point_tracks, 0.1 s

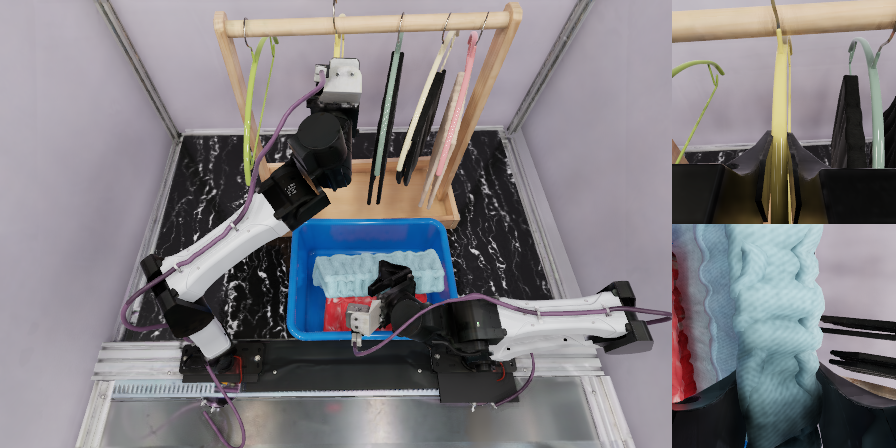R 96 109 784, -59 -37 72, -5 -87 -49, 45. L -1 -232 652, 2 -93 36, 100 3 1, 11. Camera 957, -1 -50 -87
0: (423.8, 305.0, 0.697)
1: (381.1, 286.9, 0.800)
2: (381.4, 262.6, 0.768)
10: (333.4, 151.2, 0.608)
11: (344.1, 93.4, 0.652)
12: (326.4, 92.8, 0.651)

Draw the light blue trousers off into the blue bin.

0: (421.8, 315.0, 0.714)
1: (381.5, 292.1, 0.811)
2: (381.7, 284.3, 0.803)
10: (335.5, 152.6, 0.635)
11: (343.9, 97.6, 0.680)
12: (333.1, 96.9, 0.680)
